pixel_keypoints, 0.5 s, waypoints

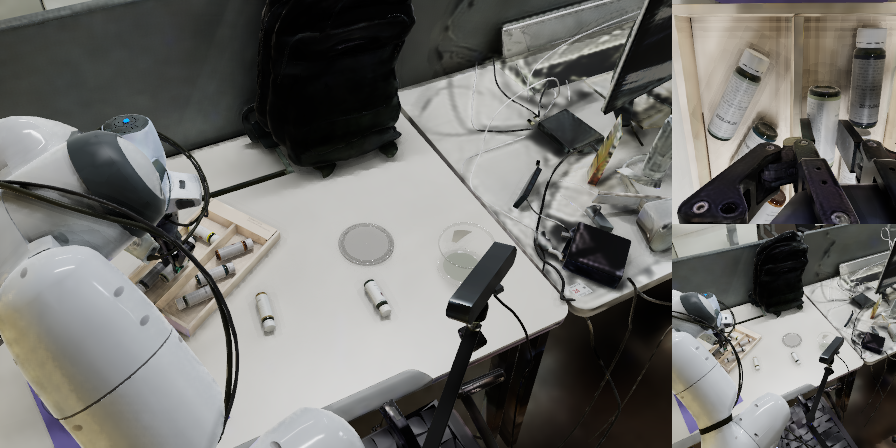R -318 76 1197, 1 67 74, -83 -40 38, 20. Camera 1002, 0 -66 -75

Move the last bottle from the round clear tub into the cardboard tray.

R327499518346564520334554516
